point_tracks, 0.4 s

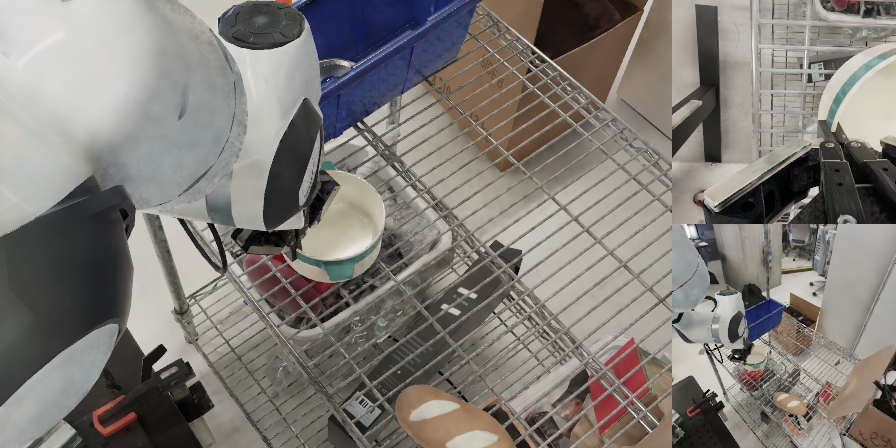R -50 26 973, 2 54 84, 76 -55 33, 3. Camera 892, 0 -53 -85
0: (283.2, 185.7, 0.872)
1: (283.2, 253.1, 0.970)
2: (299.1, 241.6, 0.977)

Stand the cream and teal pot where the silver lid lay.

0: (291.4, 182.1, 0.886)
1: (292.2, 245.3, 0.986)
2: (305.8, 235.2, 0.993)
